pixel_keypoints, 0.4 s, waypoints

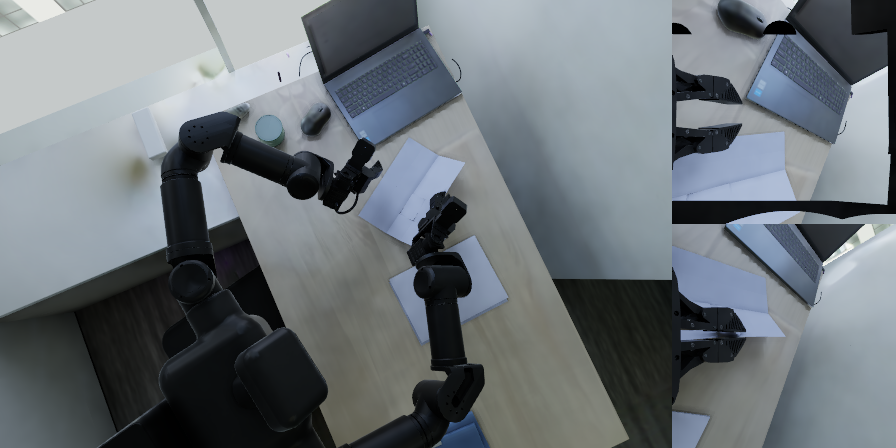R 310 -74 1287, 32 -56 77, 83 55 5, 8. L 100 -181 1305, 32 -38 87, 83 55 -6, 31. Camera 1375, 0 -11 -99

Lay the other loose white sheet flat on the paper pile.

R599504552604469549610476548 L540439529557429527541412527
